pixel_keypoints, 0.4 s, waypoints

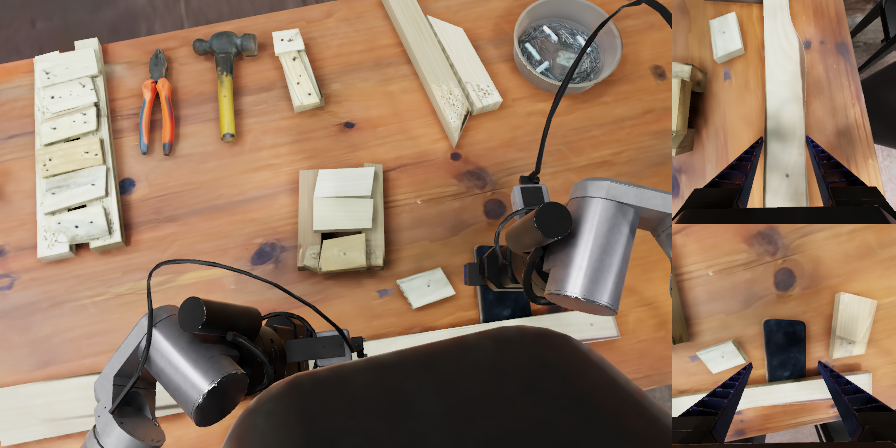R 249 77 839, -1 14 99, 100 0 1, 96. L -24 201 833, 50 22 84, 13 94 -32, 65. Camera 873, 0 -33 -94

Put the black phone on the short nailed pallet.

R694584541626590535708590536 L428708477485735484481687469
